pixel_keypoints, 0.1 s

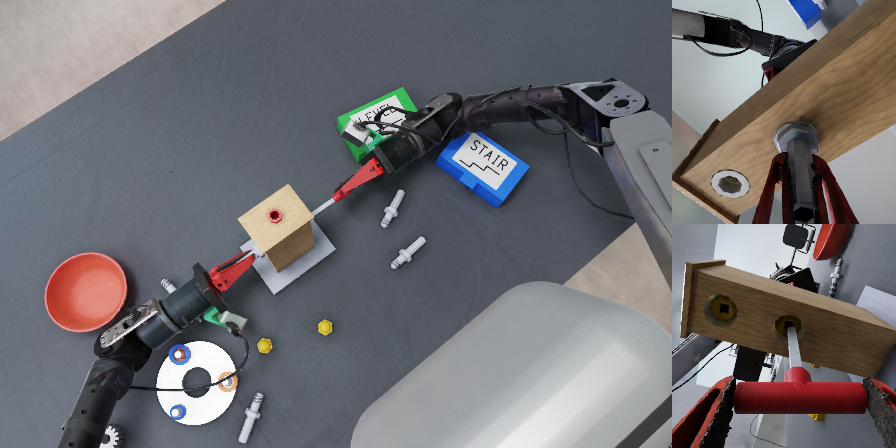R 16 -56 859, -81 57 -16, -17 4 99, 63. L -147 55 822, 79 -60 15, -38 -29 88, 13. Camera 919, 0 -28 -96

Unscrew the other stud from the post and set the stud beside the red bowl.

R561392496510447506503454488 L349618500409547493412553507
